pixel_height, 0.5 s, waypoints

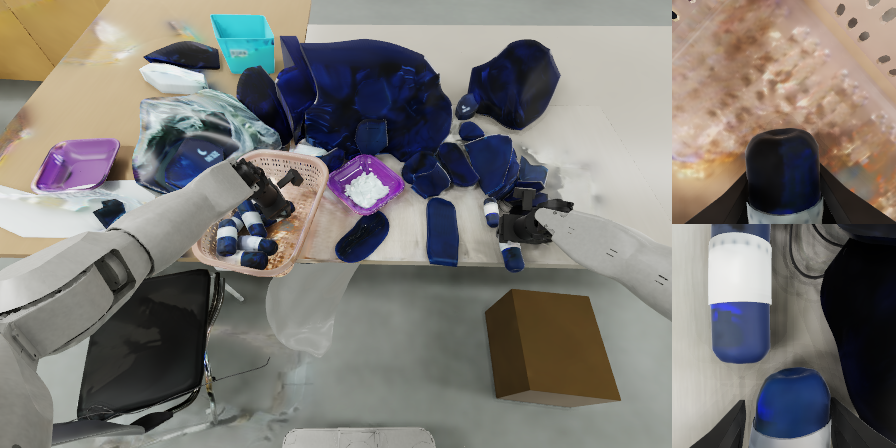R 456 769 461, 4 92 38, 99 0 -10, 50. L -158 777 547, 32 93 19, 52 -1 -85, 36. Base. Head 0 57. Camera 799, -1 84 54, 100 1 0

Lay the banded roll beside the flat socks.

R510220099503498515510 L289208048498500497484 B500500500
